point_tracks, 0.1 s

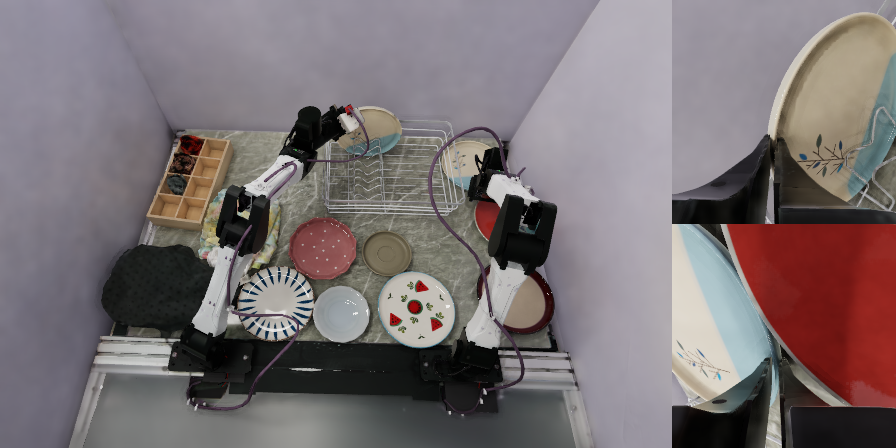R 440 -105 1160, 36 5 93, -18 98 2, 9. L 36 -318 1063, 72 -59 36, 54 81 25, 7. Camera 985, 2 -47 -88
0: (474.9, 185.2, 1.049)
1: (476.3, 186.2, 1.160)
2: (474.5, 195.2, 1.161)
10: (317.9, 134.7, 1.019)
11: (351.0, 117.9, 1.066)
12: (346.1, 109.8, 1.060)

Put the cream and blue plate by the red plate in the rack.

0: (471.0, 191.4, 1.069)
1: (472.0, 195.7, 1.181)
2: (470.9, 201.8, 1.179)
10: (317.3, 135.9, 1.026)
11: (349.5, 118.4, 1.073)
12: (345.9, 112.4, 1.068)
